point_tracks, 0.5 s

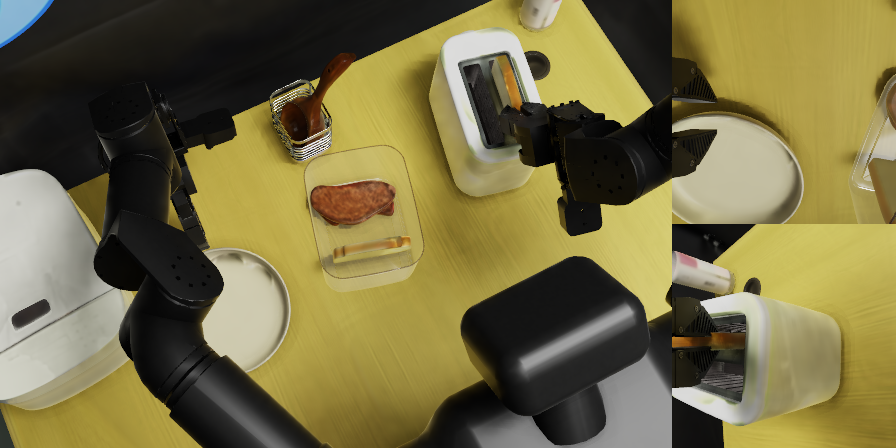R 267 -164 1291, -10 -33 94, -97 26 -1, 8. L -215 22 1355, 15 66 74, 34 67 -66, 26. Camera 1360, 0 -31 -95
0: (542.8, 132.4, 1.178)
1: (525.9, 111.0, 1.291)
2: (507.7, 115.8, 1.291)
10: (174.9, 184.5, 1.266)
11: (200.8, 248.0, 1.340)
12: (193.8, 227.9, 1.370)

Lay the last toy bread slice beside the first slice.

0: (545.5, 124.4, 1.156)
1: (525.9, 104.2, 1.268)
2: (512.1, 107.9, 1.268)
10: (175.0, 184.5, 1.266)
11: (200.8, 248.1, 1.340)
12: (193.9, 227.9, 1.370)
